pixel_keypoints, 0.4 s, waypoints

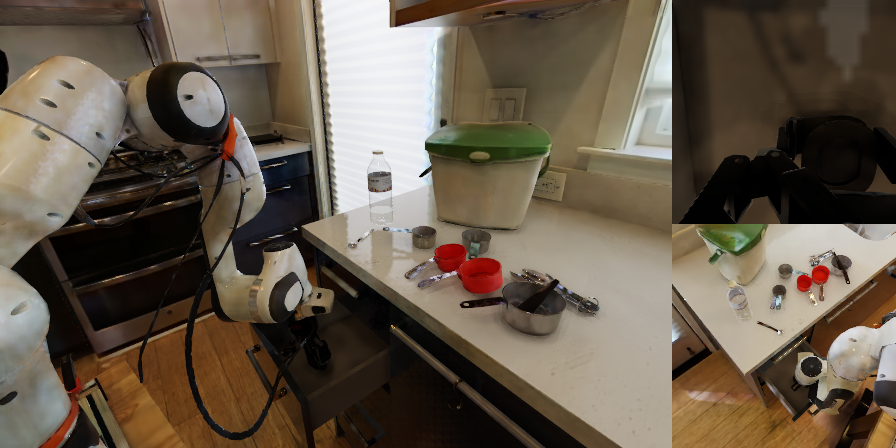R -52 354 855, 21 90 39, -59 -20 78, 63. Camera 386, -8 -91 -41

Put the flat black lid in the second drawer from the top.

R471653509487712529478699491
